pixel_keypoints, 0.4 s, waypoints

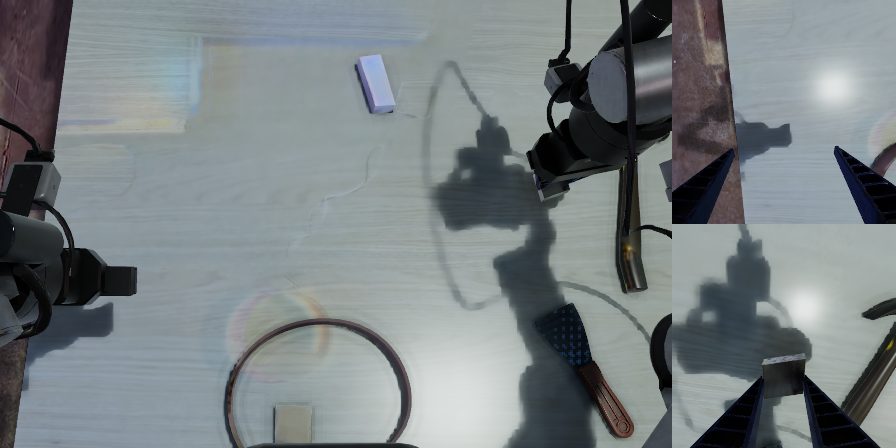R 290 -58 874, -8 23 97, 97 -20 13, 39. L -290 62 728, -5 5 100, 100 2 5, 103. Camera 902, 6 -33 -94

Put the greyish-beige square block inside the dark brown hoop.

R684530440642564450655554446 L196589500298584500182582500
